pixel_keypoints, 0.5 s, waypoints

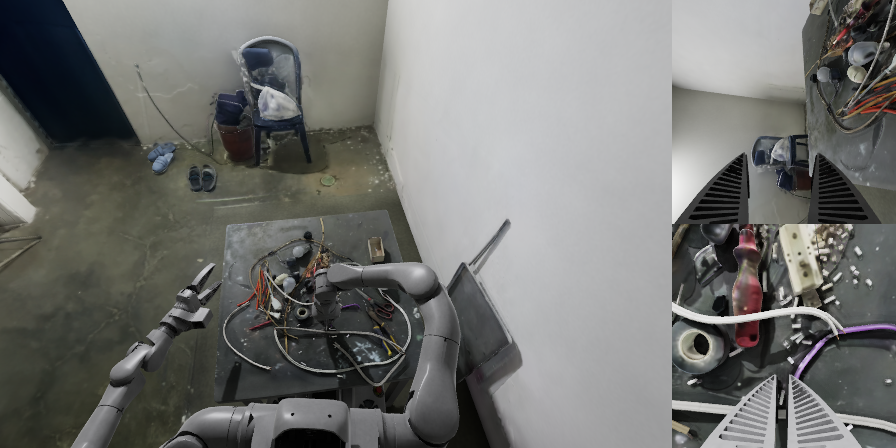R -38 387 1311, -1 60 80, 100 -5 5, 11. L -439 186 1203, 30 -58 76, 4 80 60, 79. Camera 1281, 1 -63 -78

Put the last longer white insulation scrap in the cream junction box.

R490630498486648498496648498 L359614500383592503376560497
